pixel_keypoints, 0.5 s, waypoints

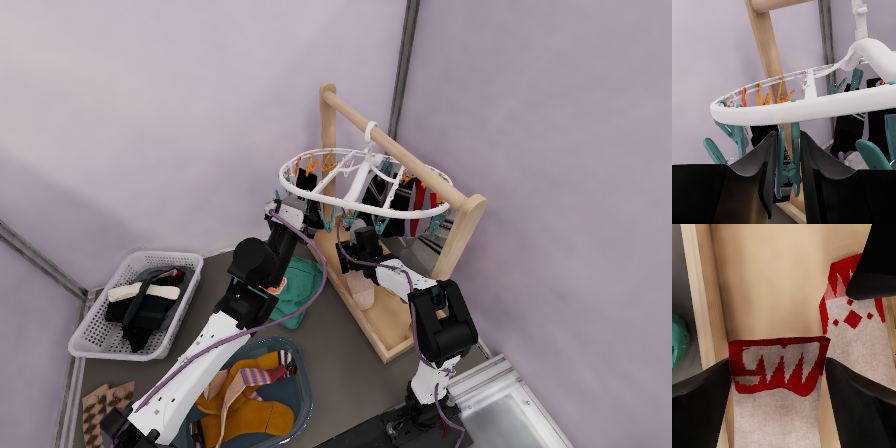R 57 120 998, -28 -10 96, 93 -26 25, 71. L -74 -47 653, 32 -87 37, 94 33 -4, 17. Camera 916, 0 -68 -73

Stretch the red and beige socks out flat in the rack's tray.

R525557548503561543523548543 L446541500474472500460465500
